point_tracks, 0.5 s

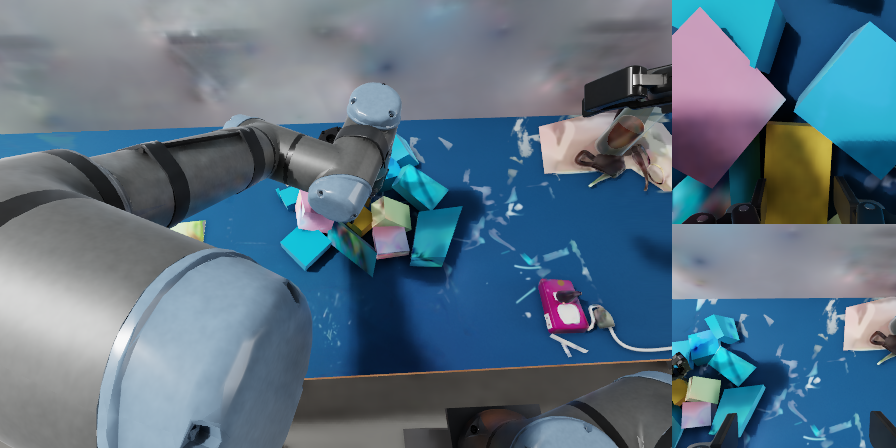R 328 -134 461, -1 -4 100, 100 -4 1, 88. L 45 -29 840, -3 44 90, 67 -66 34, 50. Camera 774, 1 -45 -89
0: (725.8, 70.9, 0.341)
1: (576.5, 108.2, 0.460)
2: (670.5, 104.7, 0.461)
10: (362.7, 178.9, 0.732)
11: (368.2, 199.2, 0.852)
12: (346.4, 221.0, 0.828)

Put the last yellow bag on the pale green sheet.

10: (361.5, 182.6, 0.743)
11: (363.3, 206.0, 0.859)
12: (349.6, 219.7, 0.843)
